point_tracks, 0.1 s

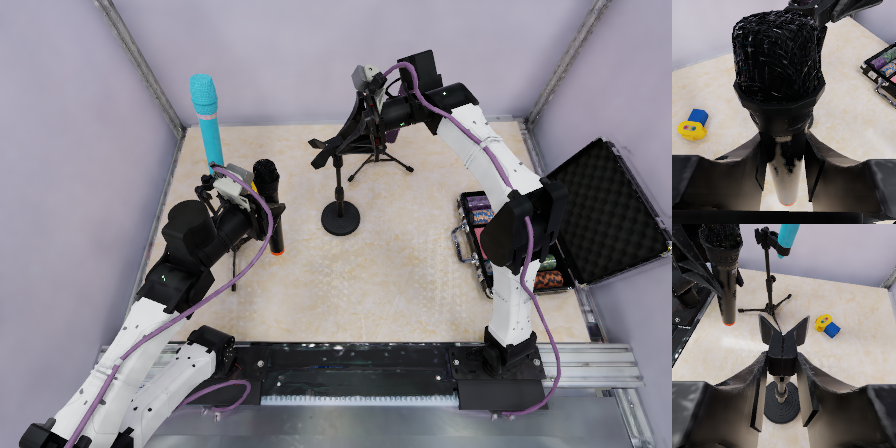R 9 -167 719, -96 26 10, -18 -86 47, 26. L -129 -43 704, 54 -64 55, 84 40 -36, 36. Camera 862, -4 -49 -87
0: (397.2, 126.6, 0.706)
1: (342.5, 151.8, 0.708)
2: (338.3, 135.0, 0.730)
10: (230.8, 242.3, 0.638)
11: (283.4, 208.1, 0.694)
12: (261.7, 197.5, 0.714)

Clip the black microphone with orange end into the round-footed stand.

0: (396.2, 128.2, 0.711)
1: (341.6, 151.3, 0.715)
2: (338.4, 139.1, 0.732)
10: (231.0, 218.6, 0.639)
11: (276.8, 172.7, 0.666)
12: (259.4, 165.6, 0.685)
